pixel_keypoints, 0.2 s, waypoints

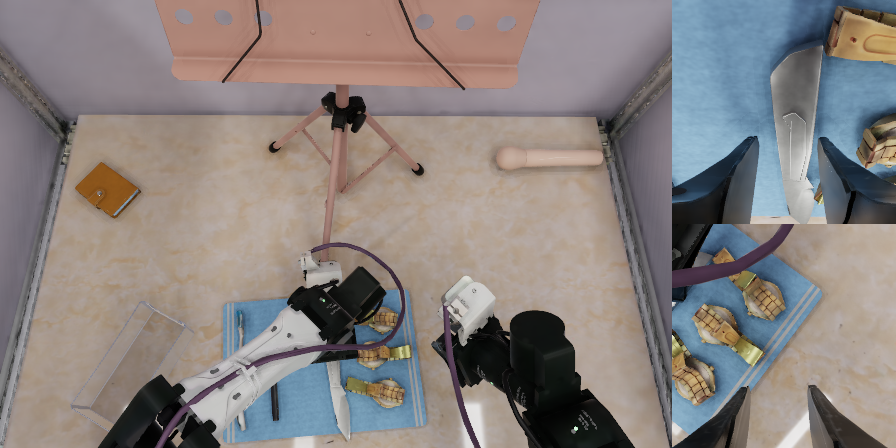R 161 164 758, -54 -32 78, 74 -62 26, 38. L -13 218 885, -2 23 97, 99 -12 5, 38. Camera 929, -1 -38 -92

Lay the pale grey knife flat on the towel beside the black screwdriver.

R674737501594690500623647501 L495689515511686513476693513
